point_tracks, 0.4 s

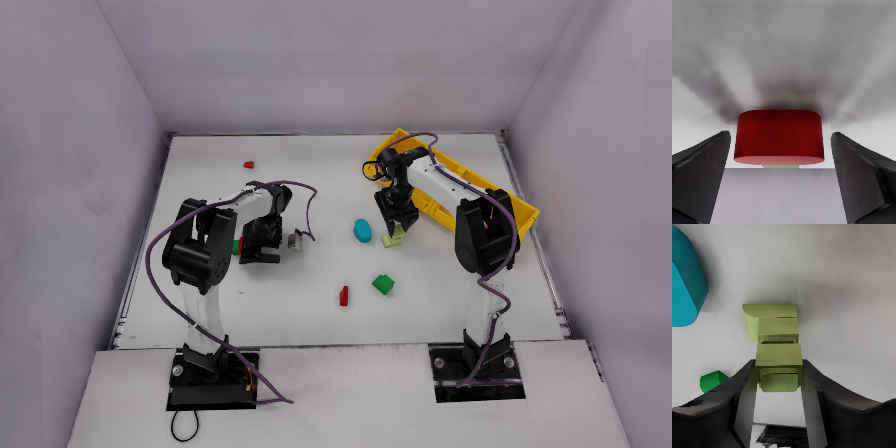R 165 13 1007, -3 47 88, 95 -25 17, 31. L -248 63 1022, -29 50 81, 4 86 -52, 84. Camera 931, 1 -51 -86
0: (405.2, 206.0, 0.901)
1: (387.7, 231.2, 1.002)
2: (405.1, 226.4, 1.011)
10: (250.5, 225.1, 0.925)
11: (244.7, 264.1, 0.996)
12: (247.8, 230.6, 1.049)

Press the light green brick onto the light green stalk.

0: (404.9, 206.6, 0.904)
1: (393.1, 230.6, 1.007)
2: (399.8, 228.7, 1.011)
10: (250.5, 225.1, 0.925)
11: (244.7, 264.0, 0.996)
12: (247.8, 230.7, 1.049)
